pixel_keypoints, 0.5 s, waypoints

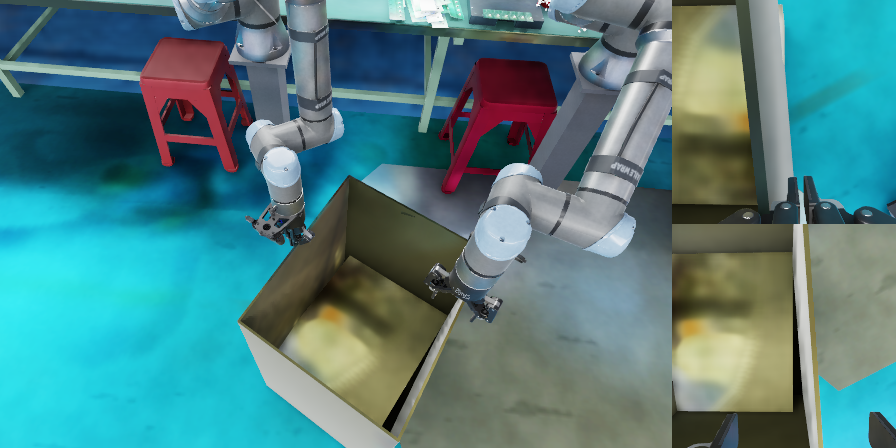R 247 174 929, -3 54 84, 82 50 -29, 87. L -111 49 1175, 1 56 83, -82 -47 33, 8. Camera 1555, 1 -56 -83

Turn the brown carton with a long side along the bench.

R630575512590587512637630517 L461485484461522484467528486
